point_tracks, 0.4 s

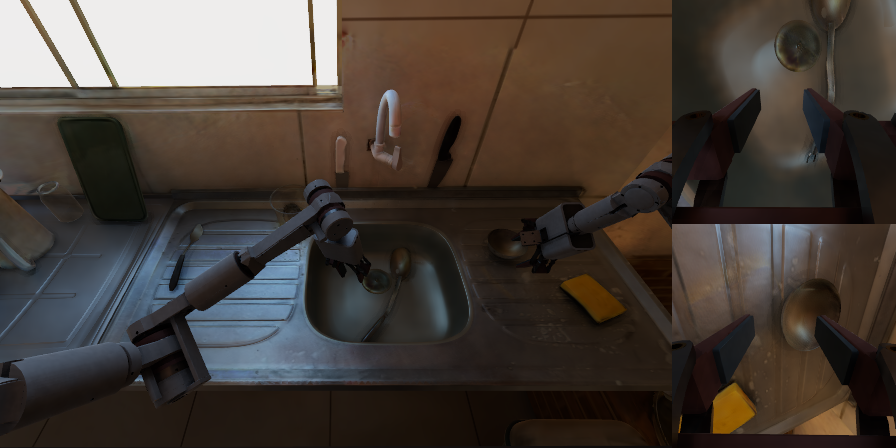R 421 64 733, 1 32 95, -1 -95 32, 55. L 39 122 777, 21 54 81, 90 20 -38, 40. Base. Head 0 46. Camera 648, -1 -70 -72
0: (552.7, 236.9, 0.620)
1: (523.1, 268.1, 0.721)
2: (516.8, 236.1, 0.745)
10: (342.2, 250.8, 0.680)
11: (363.5, 277.6, 0.766)
12: (340.9, 271.2, 0.788)
base: (0.000, 0.000, 0.000)
head: (0.000, 0.799)

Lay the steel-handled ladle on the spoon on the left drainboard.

0: (552.8, 236.9, 0.620)
1: (523.2, 268.4, 0.721)
2: (516.8, 235.9, 0.746)
10: (380.7, 279.6, 0.677)
11: (397.8, 305.3, 0.760)
12: (375.3, 295.1, 0.786)
base: (0.000, 0.000, -0.001)
head: (0.000, 0.798)
